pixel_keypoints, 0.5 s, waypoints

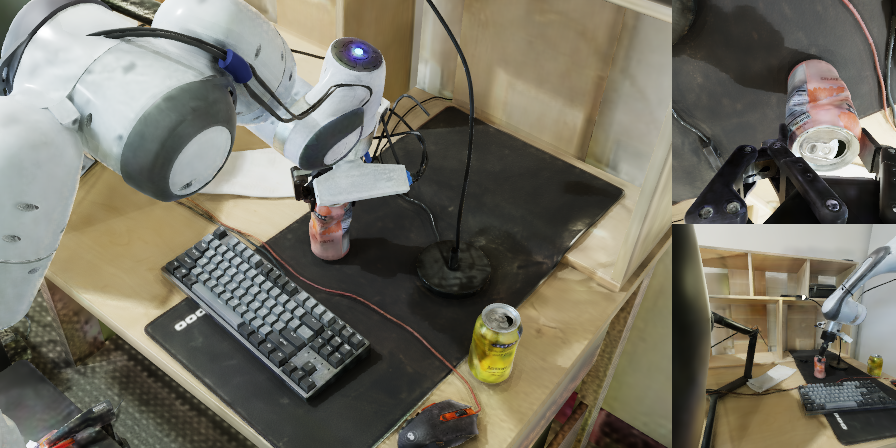R -7 -34 1325, -9 54 84, -97 14 -19, 64. Camera 995, 0 -73 -69

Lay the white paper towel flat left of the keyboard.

R501407498519467498472478500
